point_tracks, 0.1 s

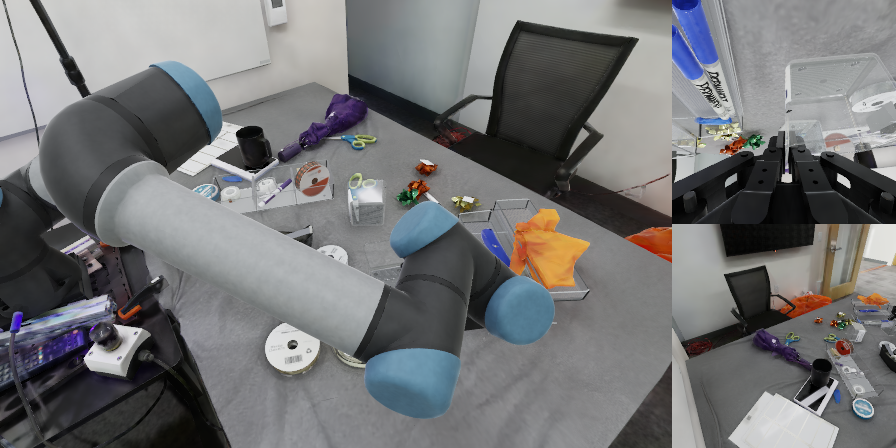R 160 70 675, -16 -10 98, -99 7 -16, 3. Camera 613, -6 -74 -67
0: (449.2, 275.5, 0.557)
1: (425.0, 259.8, 0.677)
2: (413.7, 260.9, 0.673)

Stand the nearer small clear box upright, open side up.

0: (448.1, 284.3, 0.569)
1: (423.8, 266.6, 0.688)
2: (414.1, 267.6, 0.685)
